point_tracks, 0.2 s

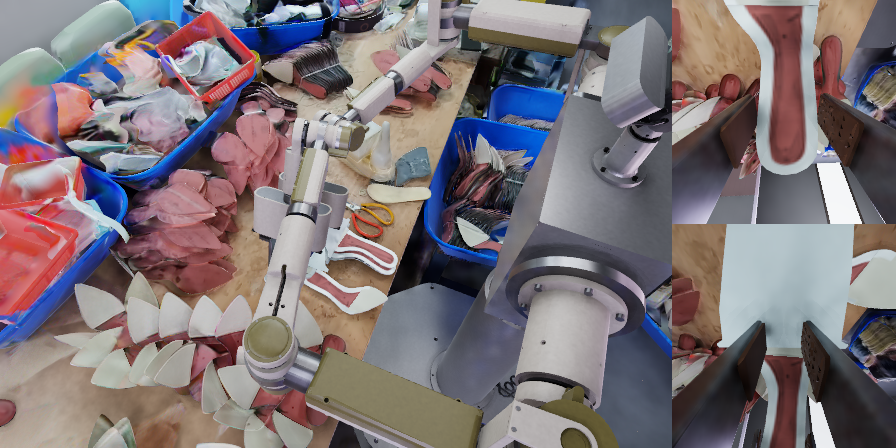R -72 53 1068, -15 85 51, 95 27 -15, 29. L -104 97 954, -13 85 51, 92 29 -25, 52. Camera 1073, 0 -58 -81
0: (311.2, 201.9, 1.006)
1: (294.7, 244.3, 1.071)
2: (314.5, 250.1, 1.064)
10: (290.7, 221.3, 0.893)
11: (301.6, 276.5, 0.945)
12: (270.2, 265.4, 0.963)

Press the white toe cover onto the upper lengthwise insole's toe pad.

0: (311.3, 203.0, 1.006)
1: (294.7, 245.4, 1.071)
2: (314.5, 251.3, 1.063)
10: (290.7, 221.3, 0.893)
11: (295.7, 274.5, 0.948)
12: (275.9, 267.4, 0.960)
